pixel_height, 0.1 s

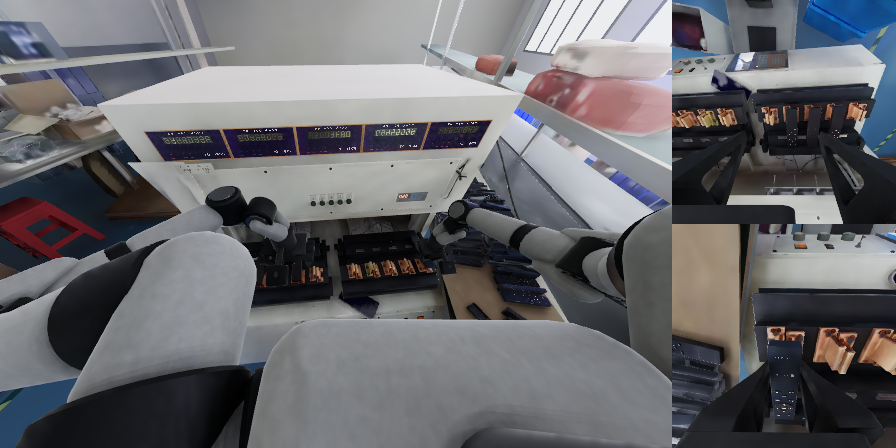R 348 612 410, 1 100 3, -99 2 -10, 34. L -121 451 285, 3 100 -1, -100 3 -1, 89. Base. Camera 715, 0 72 70, 100 0 0

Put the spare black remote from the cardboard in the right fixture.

R426260099500500500489 B500500500
